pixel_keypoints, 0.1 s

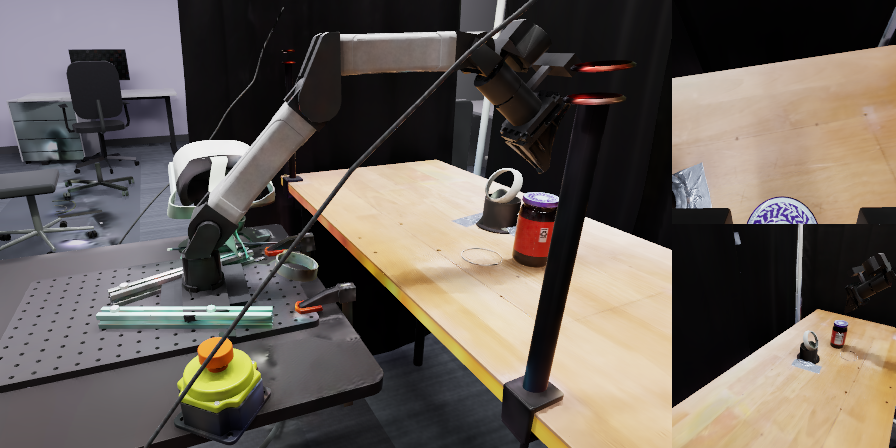R 363 -107 814, 75 54 37, 19 36 -91, 17. Camera 398, 0 -93 -37

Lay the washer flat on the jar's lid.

R662372519695433515705441524
